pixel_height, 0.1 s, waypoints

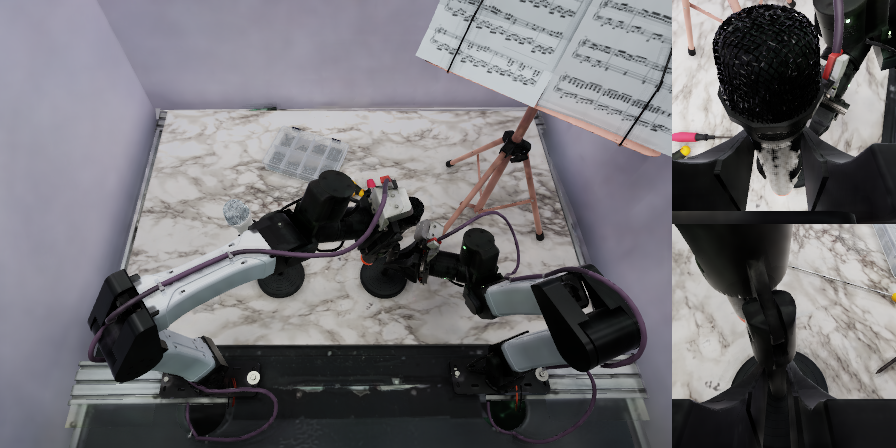R 124 868 403, -94 15 30, 31 -1 95, 16. L 114 706 396, 89 35 29, 26 12 -96, 36. Camera 963, 0 87 50, 100 0 0

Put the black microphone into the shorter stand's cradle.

R391262089498501498484 L386237228497501499464
